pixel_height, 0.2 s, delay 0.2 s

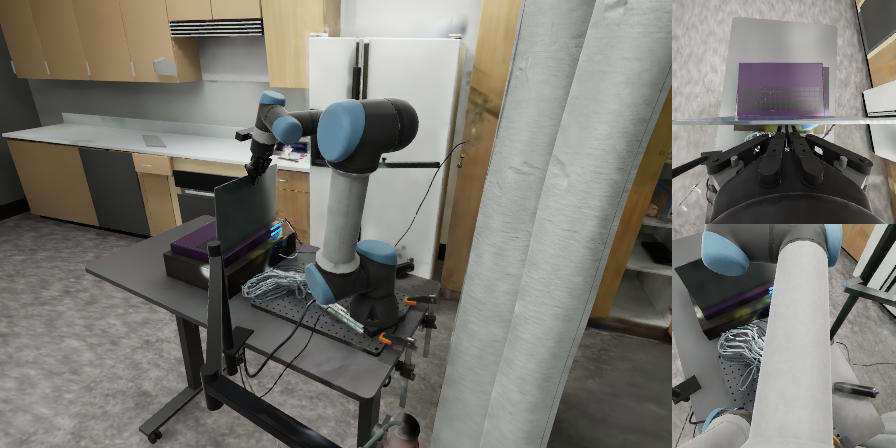R -277 399 1261, -30 94 15, 43 0 90, 1. Camera 746, 0 41 91, 100 0 0

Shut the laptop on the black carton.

R246181342500499500499
